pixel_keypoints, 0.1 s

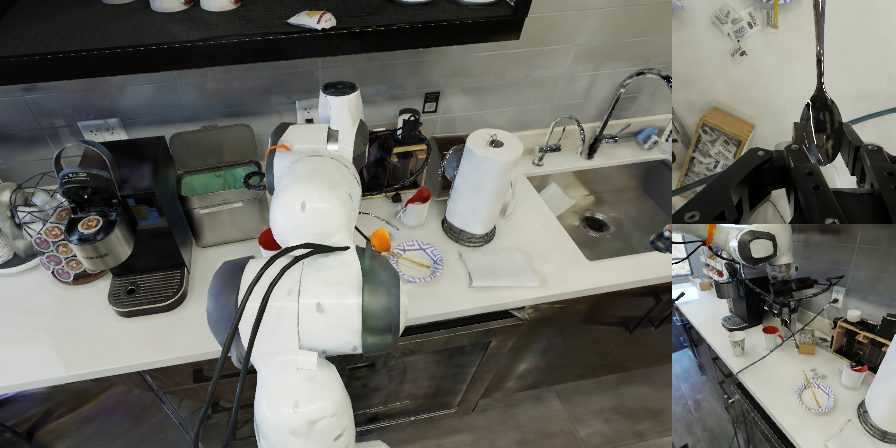R 27 -42 1064, 7 61 79, -24 78 -58, 30. Camera 1008, -1 -69 -73

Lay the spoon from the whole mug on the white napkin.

R521429517525475506524483522
